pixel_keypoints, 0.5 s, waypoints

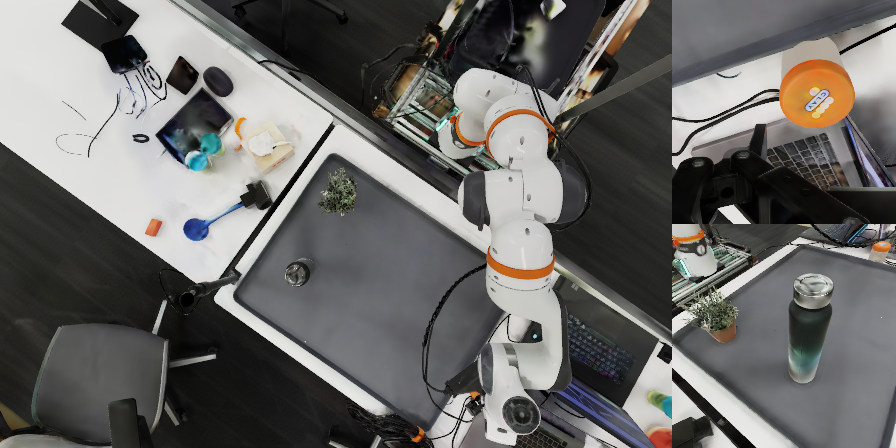R 439 492 987, 20 32 93, 81 -58 3, 88. Camera 1169, 0 -6 -100

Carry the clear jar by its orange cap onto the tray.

R651752594628760584657727584
